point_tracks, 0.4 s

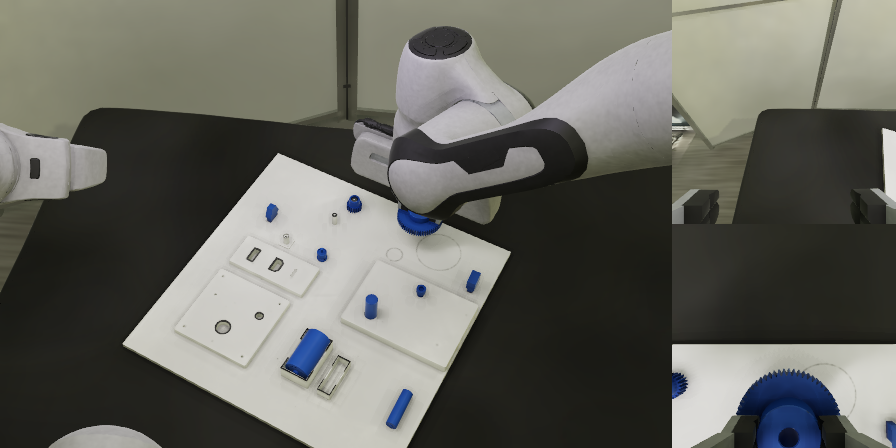R 115 -22 1129, 1 63 78, 87 38 -31, 33. L -359 -79 1005, 7 -12 99, 100 7 -6, 76. Camera 955, 0 -61 -79
0: (428.1, 146.0, 1.036)
1: (403.6, 200.8, 1.137)
2: (438.9, 215.2, 1.121)
10: (-10.3, 163.6, 0.886)
11: (76.3, 161.0, 1.002)
12: (-1.3, 155.6, 1.008)

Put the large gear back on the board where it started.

0: (450.3, 174.4, 1.041)
1: (429.7, 227.7, 1.141)
2: (453.6, 237.7, 1.130)
10: (-10.2, 163.8, 0.886)
11: (77.3, 161.2, 1.002)
12: (-2.2, 155.6, 1.008)
